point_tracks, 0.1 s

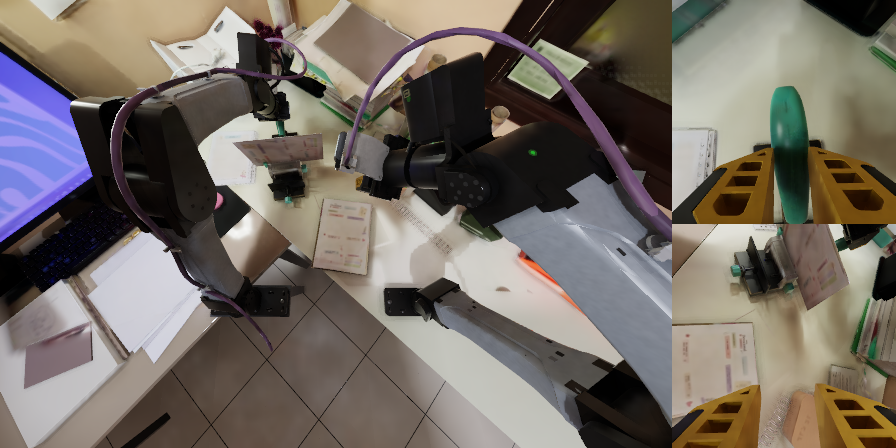R 54 -107 377, -47 -21 86, 22 -97 -12, 31. L -182 -347 577, -5 -39 92, 100 -5 4, 19. Camera 561, 0 -29 -96
0: (411.8, 168.1, 0.274)
1: (360.2, 183.3, 0.380)
2: (366.1, 158.0, 0.374)
10: (265.4, 103.1, 0.467)
11: (283.1, 110.8, 0.578)
12: (270.4, 111.2, 0.577)

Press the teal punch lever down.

0: (411.8, 168.2, 0.274)
1: (360.2, 183.2, 0.380)
2: (366.1, 158.2, 0.374)
10: (266.7, 104.8, 0.483)
11: (284.8, 111.0, 0.592)
12: (272.8, 111.2, 0.592)
